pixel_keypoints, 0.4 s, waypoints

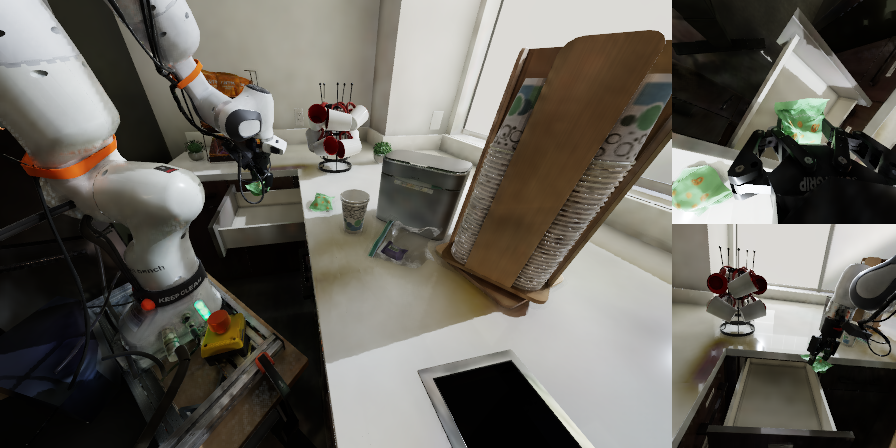R -300 -147 855, -23 69 69, -67 -63 40, 70. Camera 412, 1 -84 -55

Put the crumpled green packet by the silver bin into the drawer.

R409455634415493630404479613
